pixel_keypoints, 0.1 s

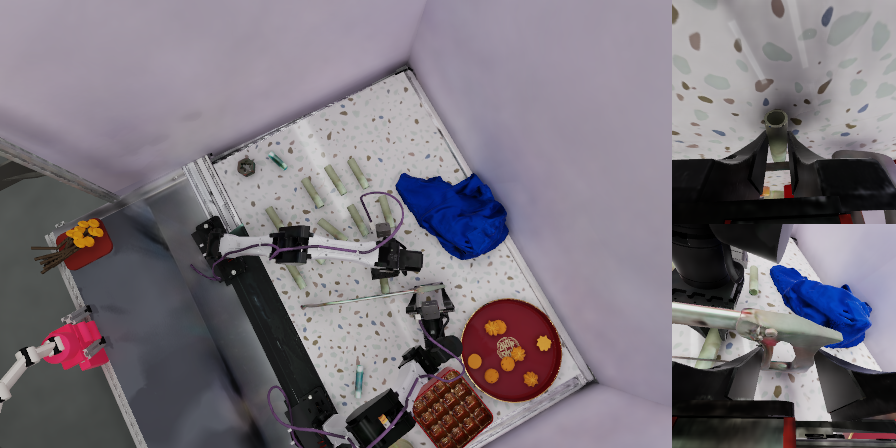R 267 185 1319, -8 -95 31, 94 -18 -28, 72. L 144 152 1408, 2 14 99, 99 -15 0, 25. Camera 1434, 0 -16 -99

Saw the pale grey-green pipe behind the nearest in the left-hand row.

R600660505586598502604595510 L550576503550577503544578503
